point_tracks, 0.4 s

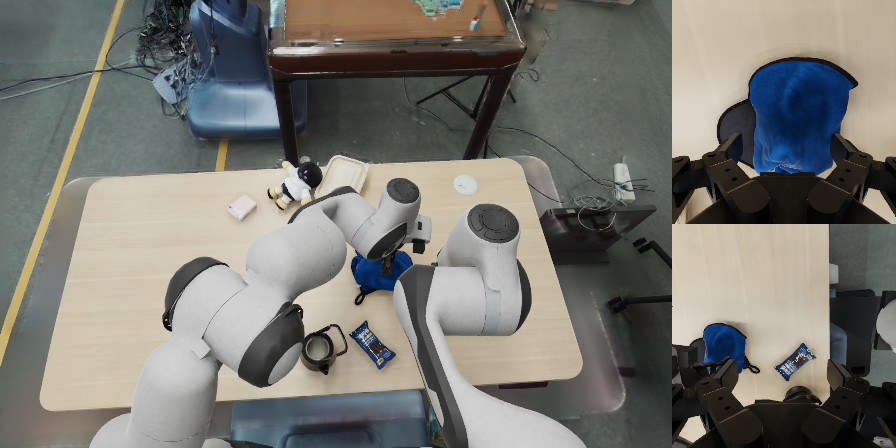R 215 146 891, 1 45 89, -1 89 -45, 85. L 136 84 1190, 0 47 88, -14 88 -46, 85. Camera 1173, 0 -47 -88
0: (456.7, 275.6, 0.784)
1: (440.1, 272.0, 0.915)
2: (445.1, 322.3, 0.867)
10: (391.5, 235.4, 1.084)
11: (384.7, 273.2, 1.166)
12: (387.9, 237.8, 1.214)

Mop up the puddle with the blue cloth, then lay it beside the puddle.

10: (393.4, 225.2, 1.032)
11: (386.3, 265.8, 1.113)
12: (389.7, 229.3, 1.163)
